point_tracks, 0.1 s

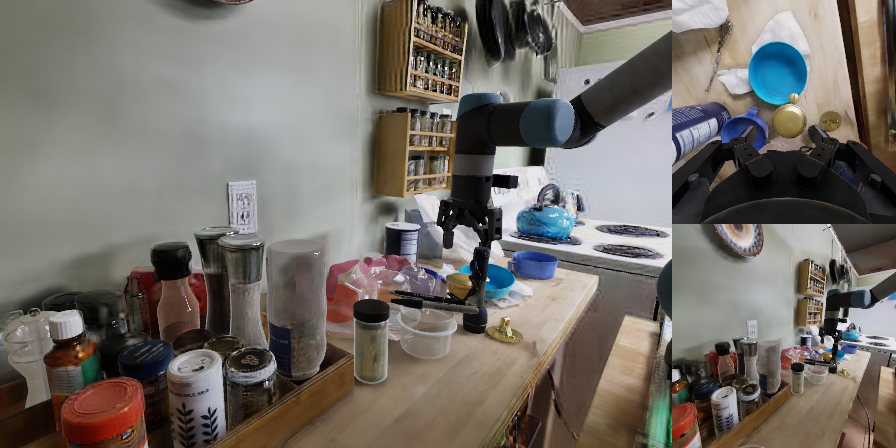R 263 55 741, -2 98 21, 46 19 -86, 85. Camera 320, 1 -98 -20
0: (470.4, 192.7, 0.716)
1: (445.9, 244.9, 0.786)
2: (485.6, 258.2, 0.695)

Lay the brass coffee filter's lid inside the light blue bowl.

0: (469.6, 203.8, 0.712)
1: (447.6, 255.4, 0.783)
2: (483.4, 270.3, 0.688)
